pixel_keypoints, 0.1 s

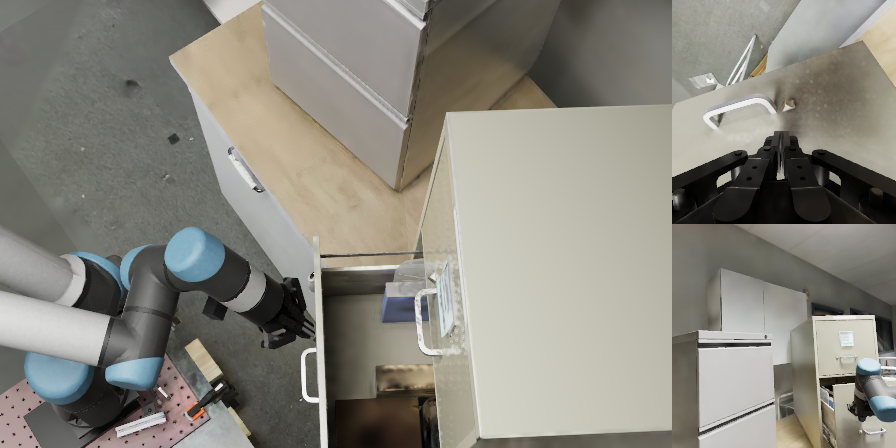R -53 175 1393, 54 47 70, 30 -88 36, 1. Camera 1645, 0 -38 -93

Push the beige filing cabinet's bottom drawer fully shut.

R453611501494661501497648500
